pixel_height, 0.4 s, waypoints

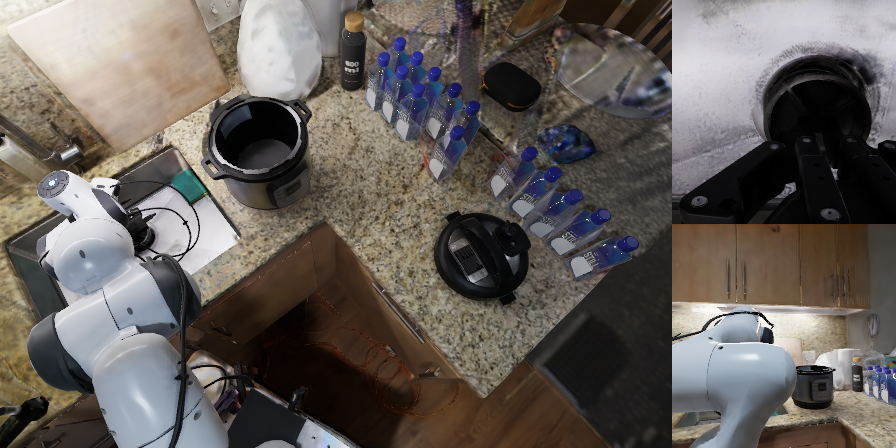R -602 1022 404, -3 100 9, -79 3 -62, 12. Camera 1068, 0 92 39, 100 0 0

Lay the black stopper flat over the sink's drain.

R133233035496500501488
